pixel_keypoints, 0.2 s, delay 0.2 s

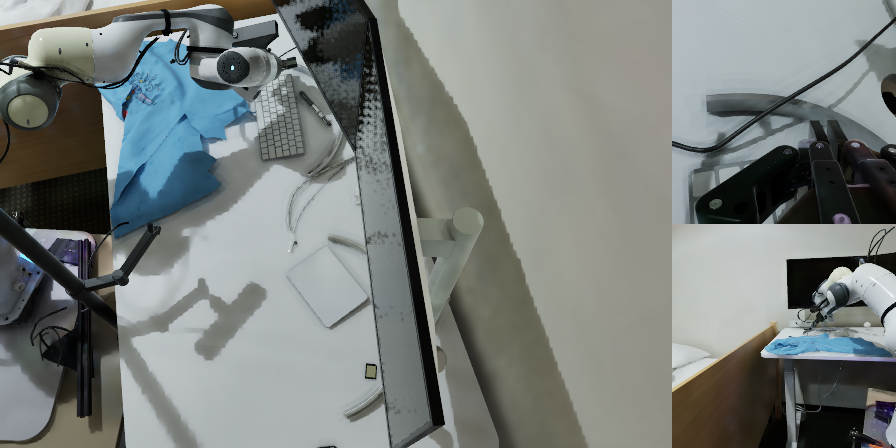R -147 -439 1485, 23 -29 93, 96 -11 -27, 8. Camera 1156, -1 -46 -89

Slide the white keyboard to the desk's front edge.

R432259498444256496450255498
